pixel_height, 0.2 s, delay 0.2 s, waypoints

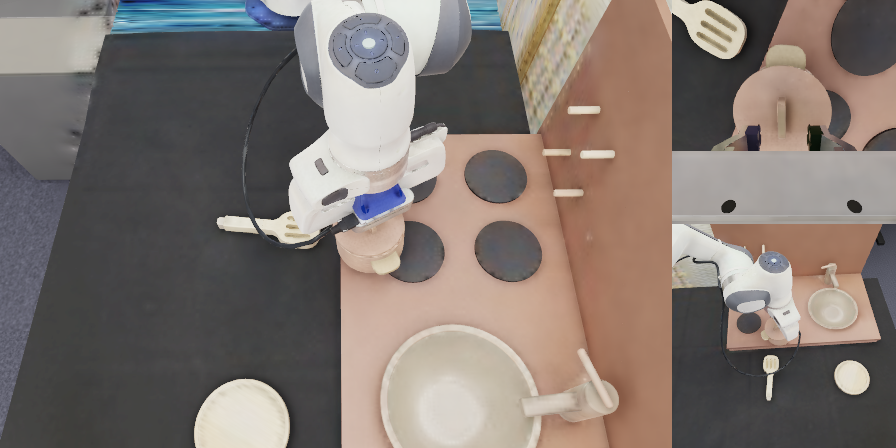R 36 602 325, 5 100 -1, 90 -4 44, 39. Camera 749, -1 89 45, 100 1 0

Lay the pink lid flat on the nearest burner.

R369211138500500499501
